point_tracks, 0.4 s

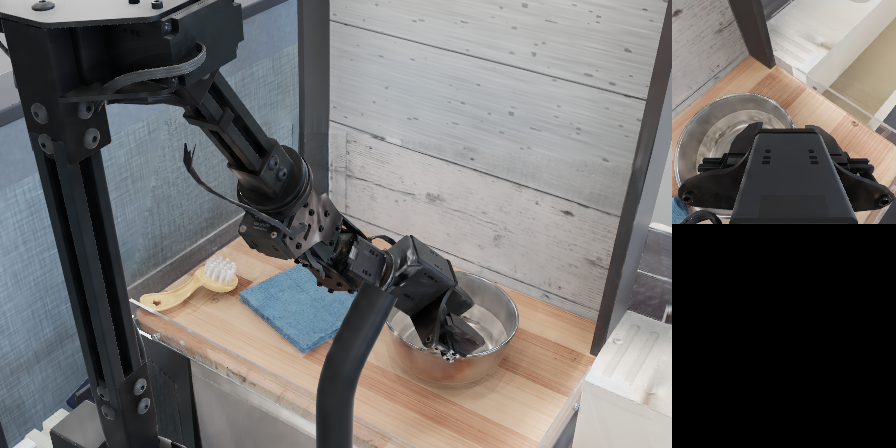R 98 79 682, 70 47 54, 14 65 -75, 32. Camera 522, 0 -83 -55
0: (355.0, 255.7, 0.617)
1: (449.7, 299.7, 0.701)
2: (465.9, 347.0, 0.662)

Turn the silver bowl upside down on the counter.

0: (353.5, 258.7, 0.616)
1: (447.9, 303.4, 0.700)
2: (464.0, 351.0, 0.661)
